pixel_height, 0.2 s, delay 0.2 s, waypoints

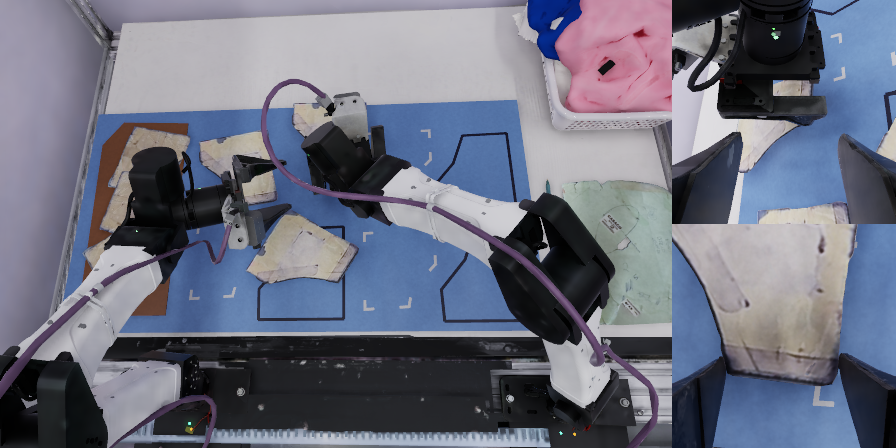R -34 791 386, -13 69 71, 99 3 15, 79. L -133 690 308, 93 23 28, 6 65 -75, 66. Camera 849, -6 94 33, 100 7 0

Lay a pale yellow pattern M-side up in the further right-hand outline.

R365176127460490511494 L285188156502503501499
